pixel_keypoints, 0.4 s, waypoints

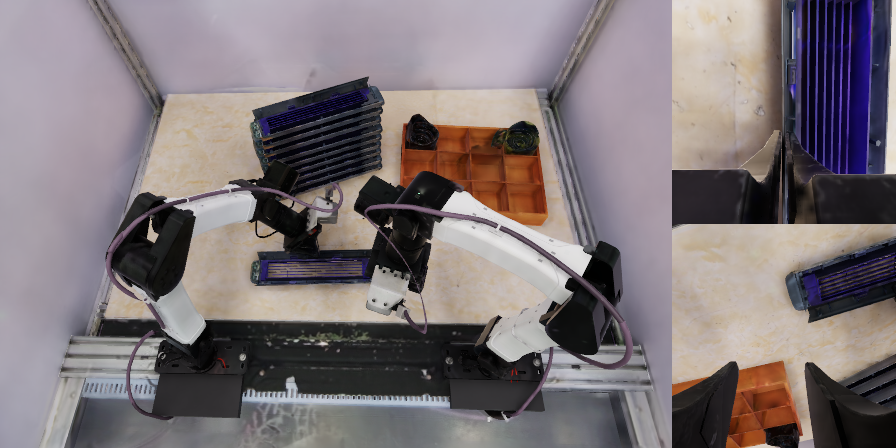R 118 69 834, -7 55 83, -95 -29 11, 50. L -45 63 1009, 74 45 50, 0 74 -67, 4. Camera 956, -6 -48 -88

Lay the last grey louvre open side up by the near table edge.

R574502501580562499542545500 L440506496484545494484537490
